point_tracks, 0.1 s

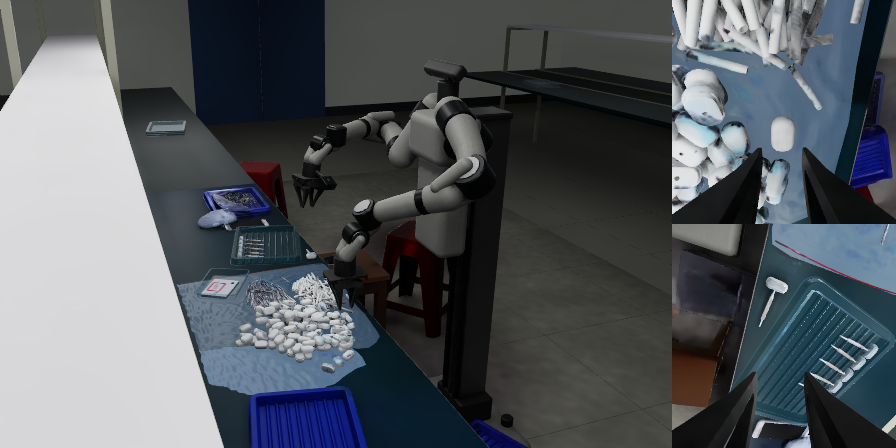R -90 -64 2075, -13 95 29, -78 9 -62, 34. L 24 208 1704, 1 94 35, 94 -12 30, 29. Camera 824, 0 -94 -34
0: (311.8, 166.5, 2.041)
1: (314.2, 203.0, 2.092)
2: (300.4, 204.1, 2.058)
10: (345.1, 261.9, 1.662)
11: (354.0, 302.9, 1.711)
12: (336.3, 305.9, 1.696)

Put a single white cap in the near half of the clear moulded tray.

0: (311.8, 168.8, 2.038)
1: (314.8, 205.2, 2.089)
2: (300.9, 206.5, 2.057)
10: (345.0, 261.9, 1.661)
11: (353.9, 302.9, 1.711)
12: (336.2, 305.9, 1.696)
